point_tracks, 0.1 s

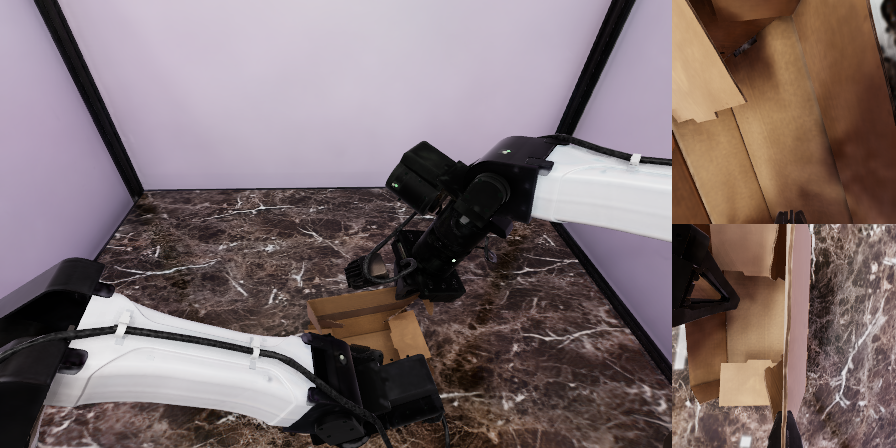R 99 105 521, -31 65 70, -20 -76 62, 1. L 36 231 552, 12 14 98, -15 98 -12, 0. Camera 580, -1 -76 -65
0: (443.6, 245.8, 0.438)
1: (403.9, 300.4, 0.515)
2: (399.6, 288.1, 0.528)
10: (353.2, 395.5, 0.434)
11: (357.6, 375.9, 0.551)
12: (359.4, 362.9, 0.553)

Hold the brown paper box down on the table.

0: (441.9, 248.5, 0.443)
1: (402.6, 301.6, 0.521)
2: (398.4, 289.8, 0.533)
10: (356.6, 383.0, 0.444)
11: (360.5, 373.0, 0.559)
12: (362.5, 360.0, 0.562)
